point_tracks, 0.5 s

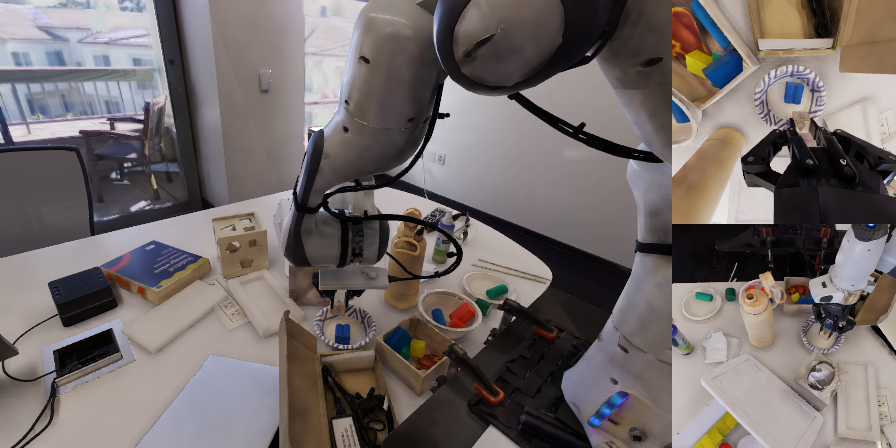R 8 187 831, -7 81 58, -99 -1 -10, 30. Camera 641, 4 -88 -46
0: (343.2, 265.2, 0.761)
1: (349.6, 302.7, 0.833)
2: (328.9, 303.0, 0.828)

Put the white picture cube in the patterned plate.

0: (339.9, 279.4, 0.783)
1: (341.8, 314.7, 0.853)
2: (333.6, 314.5, 0.853)
